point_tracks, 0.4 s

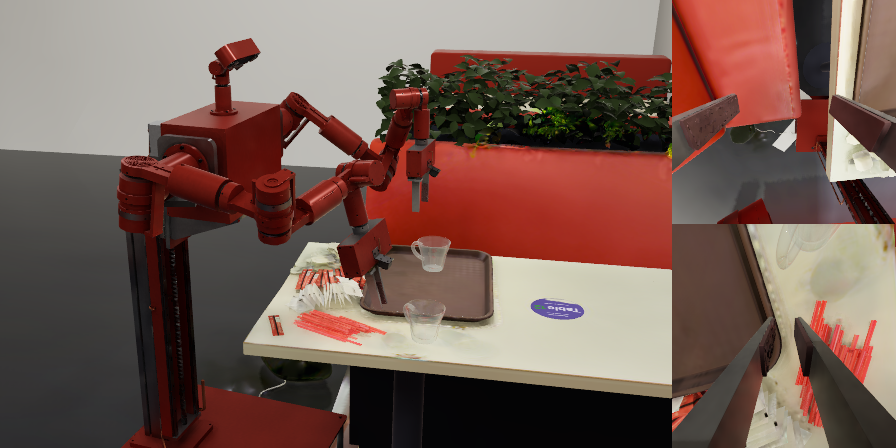R 98 173 1758, 25 93 27, -45 36 -81, 18. L 242 -63 2246, 2 95 31, -35 30 -89, 94. Camera 818, 0 -94 -34
0: (366.7, 252.0, 1.726)
1: (383.1, 297.3, 1.774)
2: (376.1, 304.9, 1.743)
10: (421.1, 161.4, 2.208)
11: (415.3, 207.8, 2.195)
12: (425.3, 196.8, 2.297)

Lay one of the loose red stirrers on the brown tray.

0: (356.3, 257.2, 1.693)
1: (373.8, 306.3, 1.727)
2: (364.5, 312.4, 1.699)
10: (420.4, 162.1, 2.209)
11: (414.5, 208.5, 2.196)
12: (424.5, 197.5, 2.297)
